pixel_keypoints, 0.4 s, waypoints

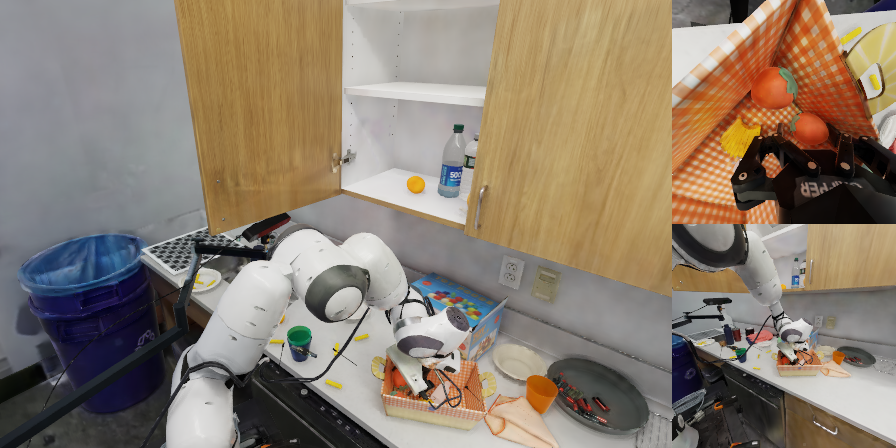R 199 471 1151, -28 71 65, -48 -69 54, 76. Camera 938, 0 -91 -42

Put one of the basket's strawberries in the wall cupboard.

R584705500577757498557710502
